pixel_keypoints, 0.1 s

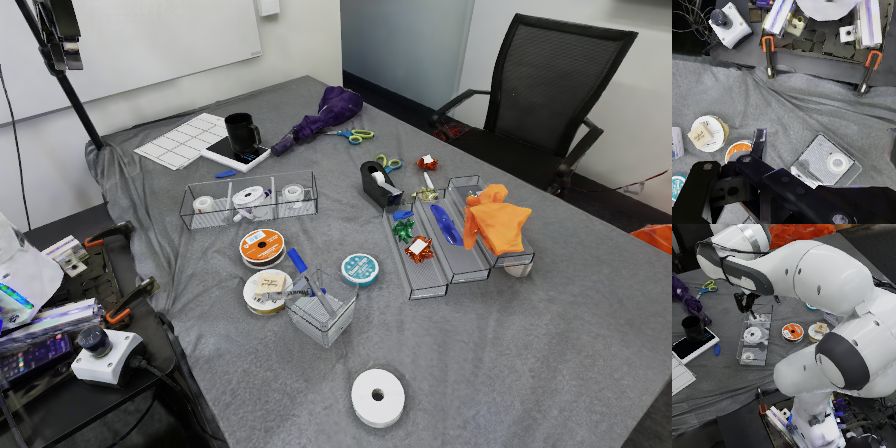R -441 -255 600, 0 91 41, -69 -30 66, 88. Camera 606, -4 -74 -68

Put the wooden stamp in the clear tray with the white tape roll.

R219154500249282501237278503
